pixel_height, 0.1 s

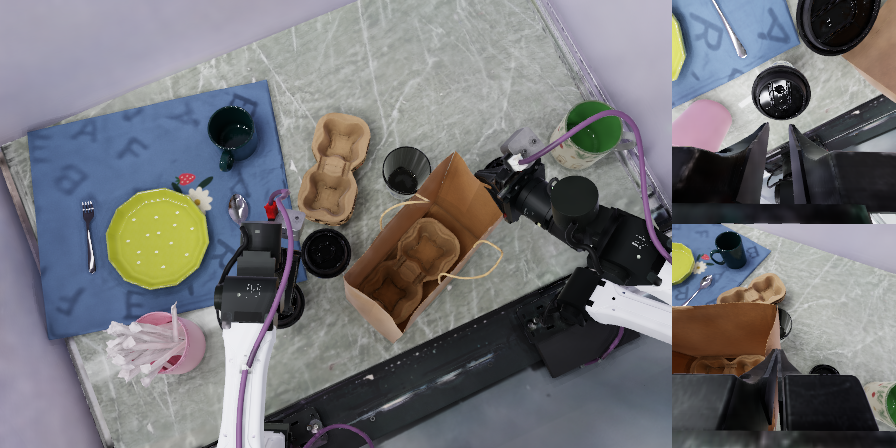R 216 1004 296, -67 38 64, 69 0 72, 3. L -109 1123 130, 6 96 28, 98 -1 -20, 24. Camera 1309, -1 98 21, 100 1 0

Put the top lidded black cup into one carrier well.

R482175305500500500499 L277296165493500501501
